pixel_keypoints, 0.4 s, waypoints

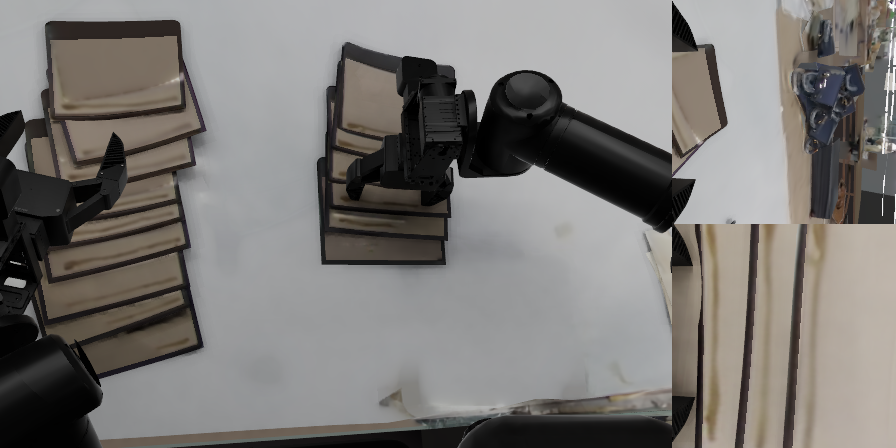R 76 -34 943, -20 39 90, 98 8 18, 94. L -284 -112 688, 12 -80 58, 97 22 10, 94. Camera 863, 19 -29 -94

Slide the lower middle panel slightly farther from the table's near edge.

R579400479516454481591464482
